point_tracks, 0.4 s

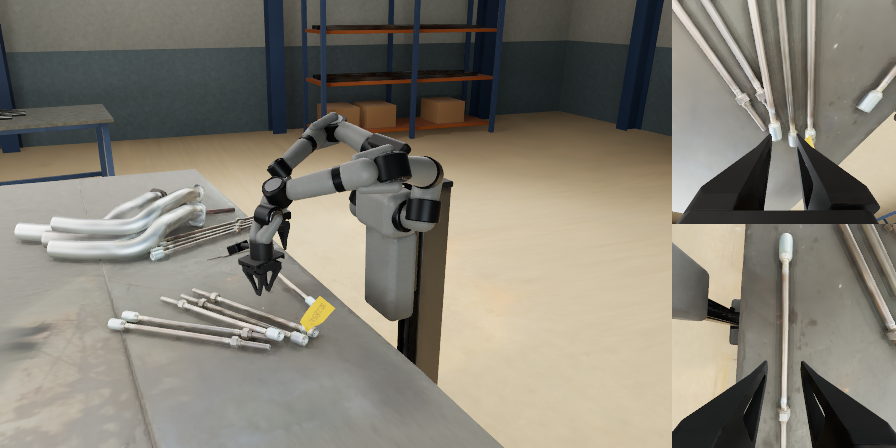R -177 72 1812, 23 97 -5, -86 18 -47, 39. L -184 164 1490, 0 94 34, 65 -26 71, 29. Base. Camera 795, 0 -94 -34
0: (269.5, 209.6, 1.818)
1: (287.0, 245.7, 1.826)
2: (269.4, 249.5, 1.798)
10: (261.0, 245.0, 1.449)
11: (270.1, 285.8, 1.508)
12: (255.8, 292.4, 1.473)
base: (0.000, 0.000, 0.000)

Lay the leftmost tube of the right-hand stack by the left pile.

done
